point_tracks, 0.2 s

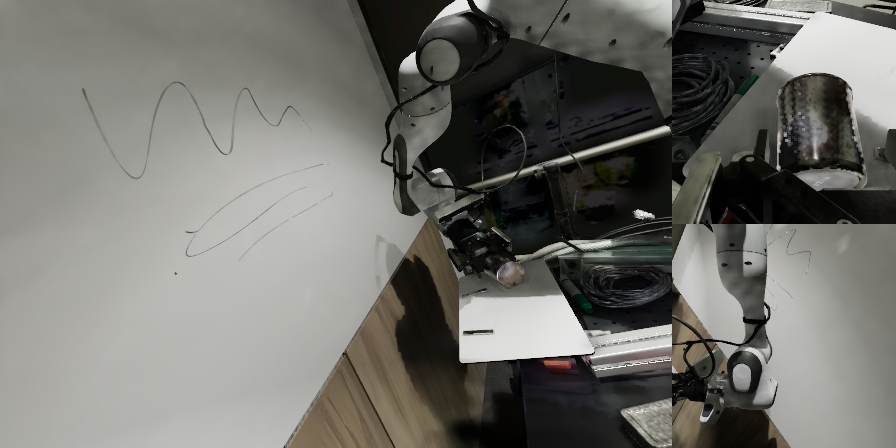R 391 108 655, 24 59 -77, -89 46 7, 84. Camera 462, -43 -88 -18
0: (467.2, 237.7, 0.748)
1: (517.8, 259.1, 0.652)
2: (477.8, 278.2, 0.659)

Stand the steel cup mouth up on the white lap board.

0: (469.5, 230.9, 0.717)
1: (521.4, 258.6, 0.643)
2: (480.9, 278.3, 0.650)
